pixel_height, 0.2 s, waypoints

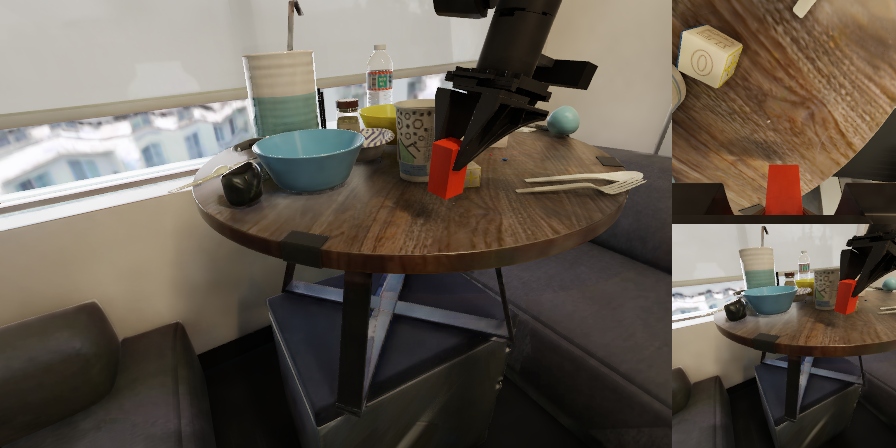R 117 109 354, -25 96 -7, 52 7 -85, 25. Camera 189, -3 47 88, 100 6 0

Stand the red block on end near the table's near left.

R449179054493502496475
